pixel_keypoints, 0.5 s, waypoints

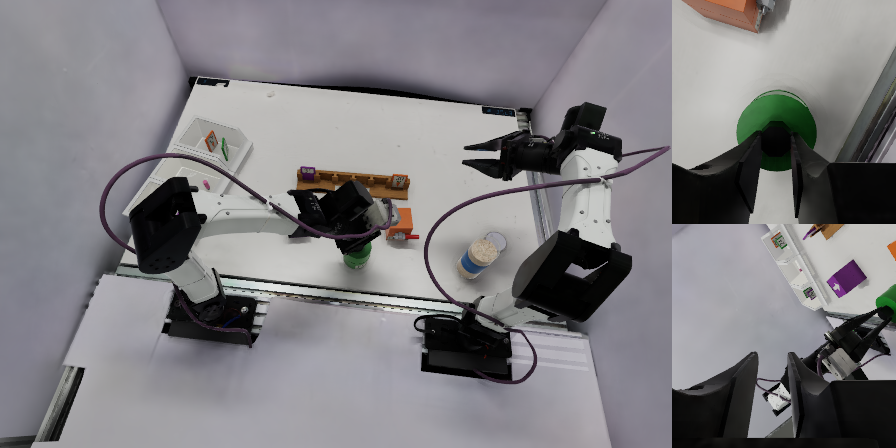R 281 -146 757, -71 -24 66, 8 91 42, 24. L 56 45 881, 57 22 79, 29 85 -44, 24. Camera 891, 2 -47 -88

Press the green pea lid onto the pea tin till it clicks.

R709444583649454609680478614 L494513500524533506522522494
